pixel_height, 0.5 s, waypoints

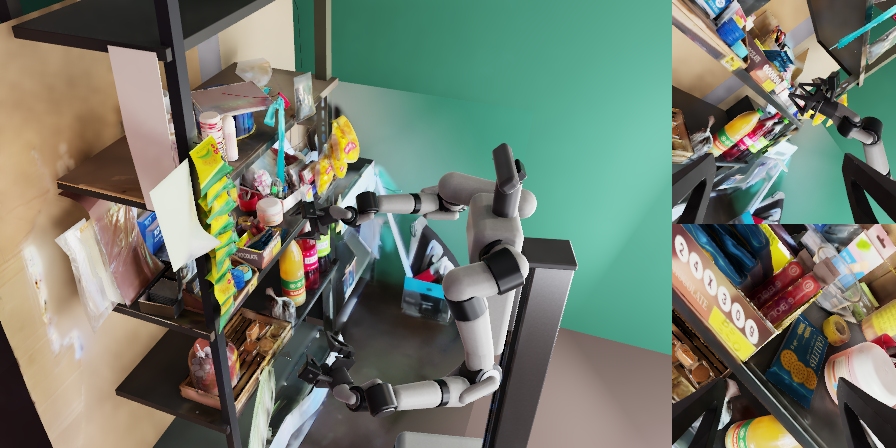R -125 1121 1625, -89 44 12, -20 -60 77, 71. L -41 1161 1151, -44 -16 89, 57 -81 13, 81. Base. Camera 1197, 0 56 83, 100 0 0

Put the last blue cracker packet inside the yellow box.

R296230040447529525499 L320347036500500500499 B500500500
